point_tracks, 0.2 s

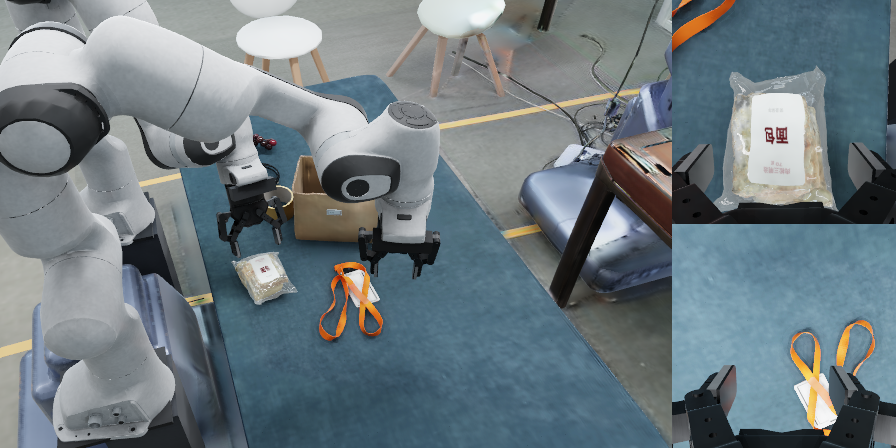R 106 81 1025, 0 71 71, -100 -5 6, 60. L -168 51 1252, 18 94 29, -88 29 -37, 85. Camera 1020, 0 -71 -70
0: (400.7, 221.6, 0.941)
1: (418.1, 271.0, 1.023)
2: (373.1, 268.4, 1.027)
10: (245.6, 194.9, 1.217)
11: (235.3, 255.2, 1.232)
12: (280.5, 240.5, 1.271)

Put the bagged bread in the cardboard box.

0: (401.7, 224.6, 0.936)
1: (419.2, 274.4, 1.017)
2: (373.8, 271.8, 1.022)
10: (246.5, 198.3, 1.220)
11: (236.7, 258.4, 1.236)
12: (281.5, 243.4, 1.274)
